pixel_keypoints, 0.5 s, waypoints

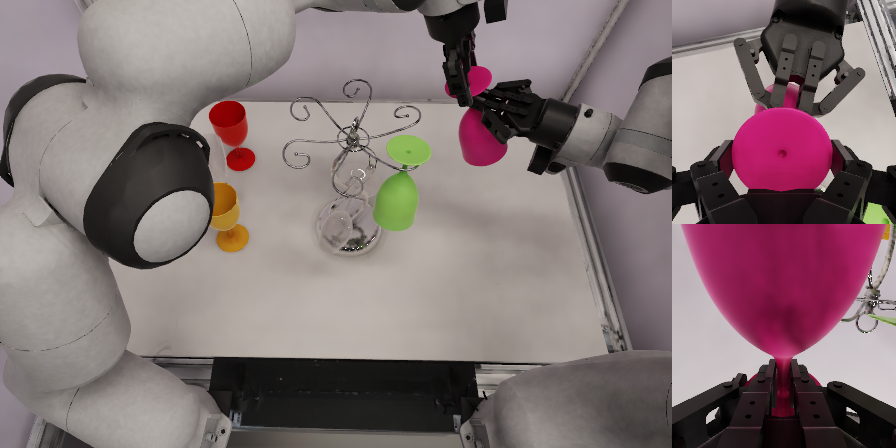R 234 -214 775, -90 -39 20, -44 82 -37, 9. L 217 -232 756, 40 55 74, -24 84 -49, 73. Camera 947, -1 -50 -87

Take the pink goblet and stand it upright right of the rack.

R708348500641305499636317503 L616196501627325497633260505
